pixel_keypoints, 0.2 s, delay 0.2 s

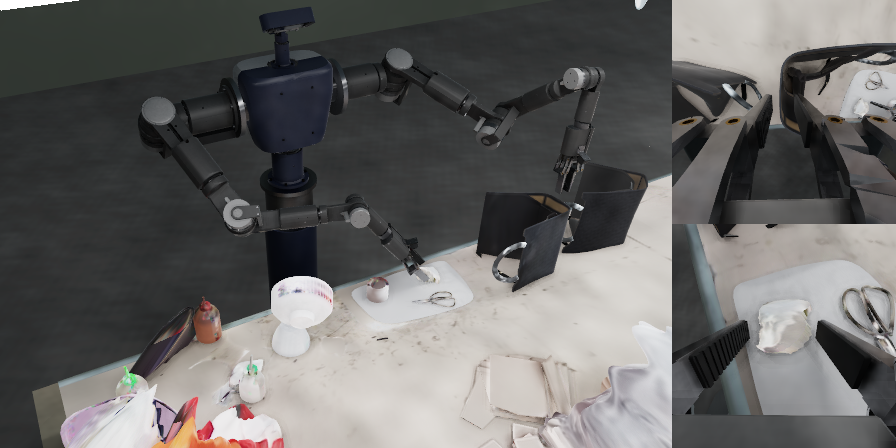R 271 145 2021, 65 61 46, 5 56 -82, 73. L 677 -109 1965, -10 88 47, -86 17 -48, 26. Camera 1282, 0 -83 -56

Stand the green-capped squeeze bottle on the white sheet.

R545518472567541474571572469 L736390500719447499732444501
